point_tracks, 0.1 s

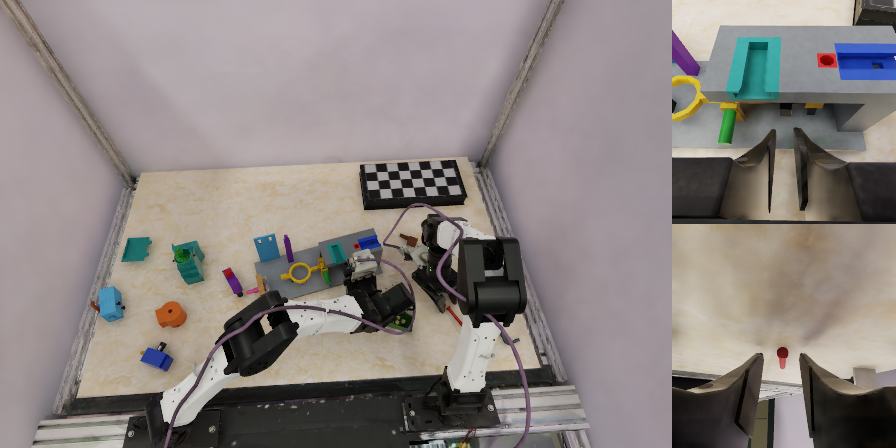R 287 206 1023, 12 71 69, 84 -45 31, 39. L 40 132 1037, -30 -61 73, 95 -26 17, 20. Camera 983, 0 -56 -83
0: (449.3, 274.4, 0.940)
1: (437.2, 308.6, 1.014)
2: (454.1, 297.0, 1.032)
10: (367.3, 308.4, 0.949)
11: (358.1, 271.6, 1.040)
12: (343.8, 275.9, 1.033)

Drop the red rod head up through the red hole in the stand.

0: (450.8, 276.3, 0.942)
1: (438.0, 310.0, 1.017)
2: (455.0, 298.6, 1.035)
10: (367.3, 308.4, 0.949)
11: (357.9, 271.6, 1.040)
12: (344.0, 275.8, 1.033)
